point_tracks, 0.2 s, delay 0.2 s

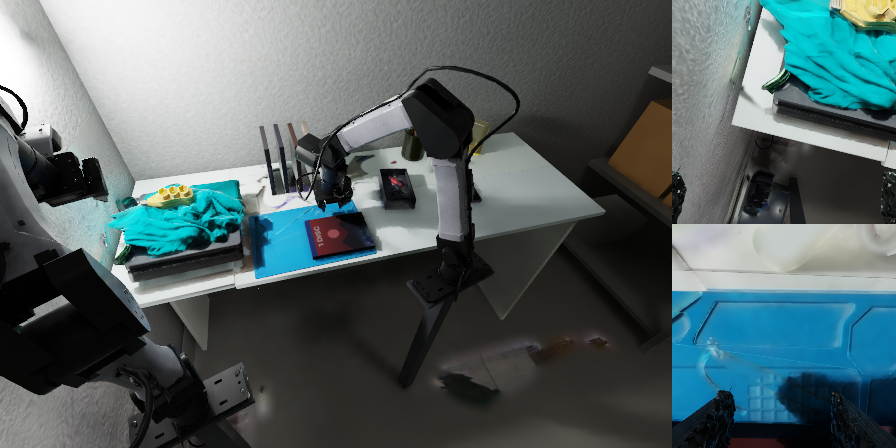R -13 -52 936, -4 51 86, 97 -18 16, 47. L -434 -33 528, -23 31 92, 88 -34 34, 94. Camera 669, 0 -70 -72
0: (332.8, 180.4, 0.833)
1: (320.0, 208.2, 0.931)
2: (342.6, 204.1, 0.942)
10: (21.2, 169.6, 0.418)
11: (108.9, 193.3, 0.547)
12: (28.0, 215.5, 0.509)

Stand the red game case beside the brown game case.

0: (332.9, 182.1, 0.841)
1: (319.6, 210.1, 0.937)
2: (342.2, 206.1, 0.949)
10: (21.2, 169.5, 0.417)
11: (108.9, 193.3, 0.547)
12: (28.0, 215.5, 0.509)
